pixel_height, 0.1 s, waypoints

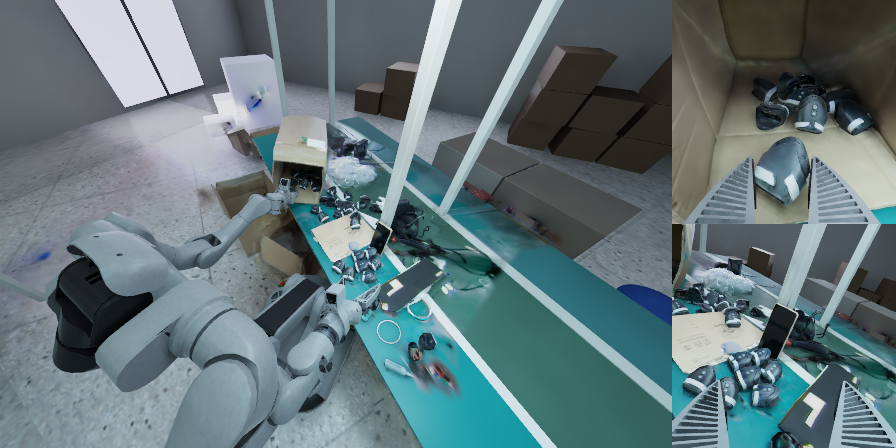R 89 685 361, 45 40 80, 89 -31 -35, 119. L -252 798 995, 4 51 86, 98 15 -13, 59. Camera 871, 1 73 68, 100 -1 0

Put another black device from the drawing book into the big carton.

L292189074501502499497
